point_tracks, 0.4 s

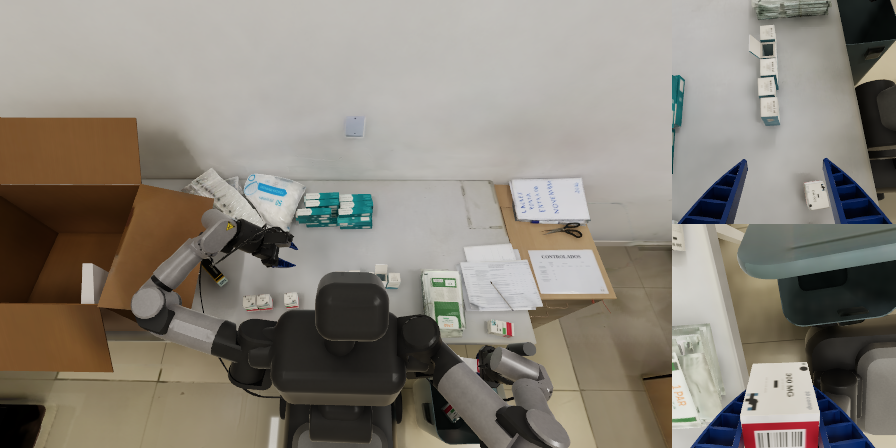R 483 484 1158, 4 37 93, -12 92 -36, 41. L -145 109 1133, 67 39 63, -7 88 -47, 55. Camera 1429, -1 -48 -88
0: (491.1, 366.6, 1.047)
1: (477.2, 356.4, 1.169)
2: (477.8, 375.5, 1.147)
10: (263.4, 243.9, 1.057)
11: (291.0, 267.2, 1.115)
12: (293.9, 246.4, 1.150)

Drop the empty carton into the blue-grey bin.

0: (492.2, 383.0, 1.064)
1: (480.3, 372.7, 1.185)
2: (481.4, 390.7, 1.164)
10: (263.4, 244.0, 1.057)
11: (291.0, 267.3, 1.115)
12: (293.9, 246.3, 1.151)
